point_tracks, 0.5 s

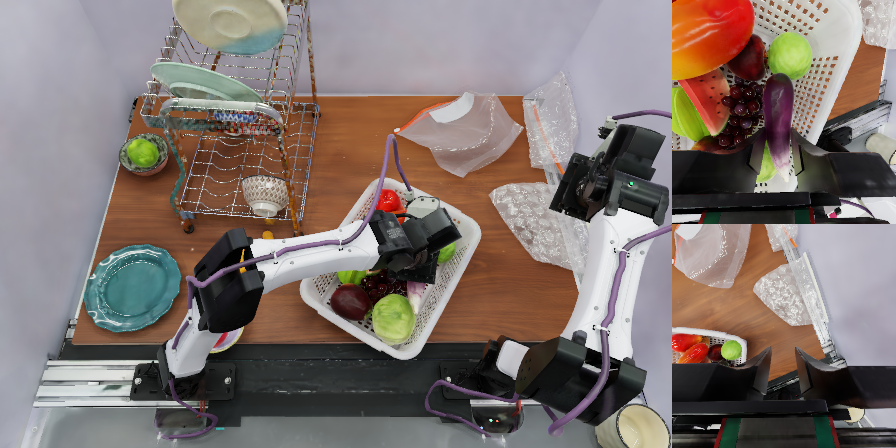R 426 -32 826, 25 -13 96, 92 35 -19, 38. L 163 98 913, 34 10 94, 93 11 -35, 36. Camera 954, 1 -49 -87
0: (589.4, 213.2, 0.711)
1: (554.1, 201.0, 0.832)
2: (586.6, 212.0, 0.821)
10: (406.0, 272.8, 0.800)
11: (431.5, 275.0, 0.903)
12: (403.6, 270.8, 0.923)

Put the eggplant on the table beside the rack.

0: (589.4, 213.3, 0.711)
1: (554.5, 201.1, 0.832)
2: (586.3, 212.0, 0.821)
10: (411.4, 261.2, 0.757)
11: (436.8, 256.8, 0.858)
12: (426.4, 255.8, 0.867)
